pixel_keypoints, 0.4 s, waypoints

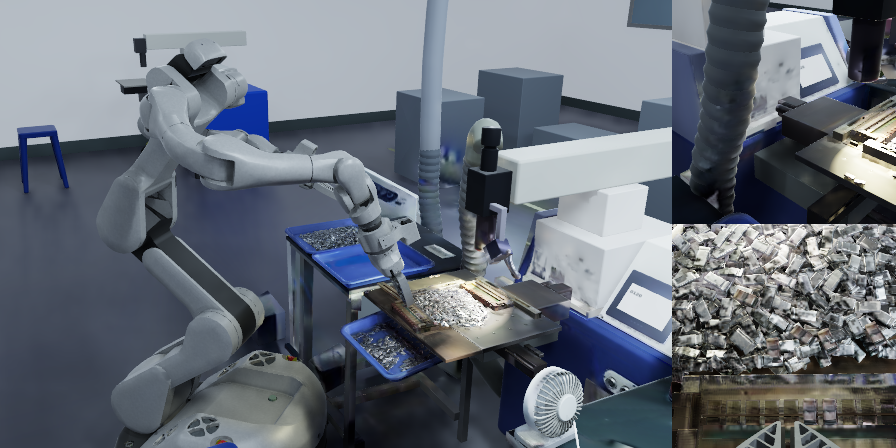R 180 191 1692, 40 79 46, 36 33 -87, 3. L 44 -95 2068, 89 42 -17, -33 33 -88, 119. Camera 811, 0 -94 -34

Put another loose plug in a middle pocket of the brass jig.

R555557499571610497573614501
